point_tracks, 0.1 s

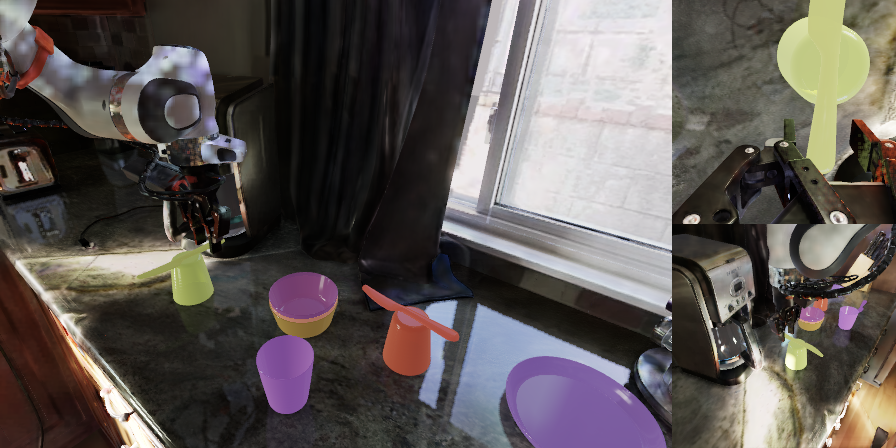R -249 37 734, -2 89 46, -78 -31 55, 46. Camera 479, 1 -88 -47
0: (199.4, 185.5, 0.679)
1: (218.5, 248.7, 0.716)
2: (198.4, 237.4, 0.752)

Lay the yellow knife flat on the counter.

0: (198.0, 188.7, 0.679)
1: (218.3, 251.4, 0.717)
2: (198.7, 239.8, 0.754)
